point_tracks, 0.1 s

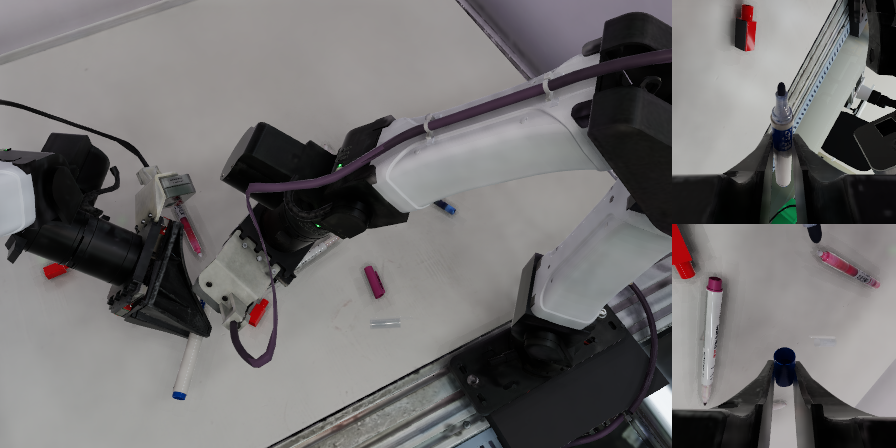R -81 2 757, -50 27 82, -71 -68 -21, 15. L -150 106 677, 79 42 45, 59 -32 -74, 14. Camera 718, 0 -50 -86
0: (316.0, 195.2, 0.658)
1: (278.9, 235.7, 0.761)
2: (257.8, 216.2, 0.753)
10: (87.6, 280.2, 0.623)
11: (202.8, 319.3, 0.665)
12: (189.1, 325.8, 0.690)

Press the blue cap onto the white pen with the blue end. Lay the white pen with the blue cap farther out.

0: (305.7, 208.9, 0.645)
1: (250.2, 237.7, 0.739)
2: (236.8, 228.6, 0.729)
10: (87.6, 280.2, 0.623)
11: (199.9, 320.7, 0.670)
12: (191.8, 324.5, 0.685)
